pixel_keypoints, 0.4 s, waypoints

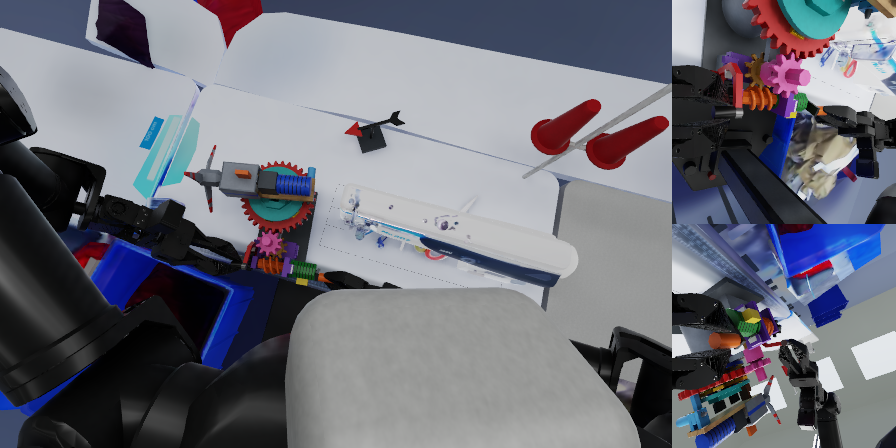R -16 122 727, -92 -35 17, 7 -58 -81, 19. L -223 89 720, 69 42 60, -15 88 -45, 15. Camera 863, 0 -20 -98

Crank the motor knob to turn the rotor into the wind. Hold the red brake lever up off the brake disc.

R541627519491599510492593529 L348529500399566505401554495
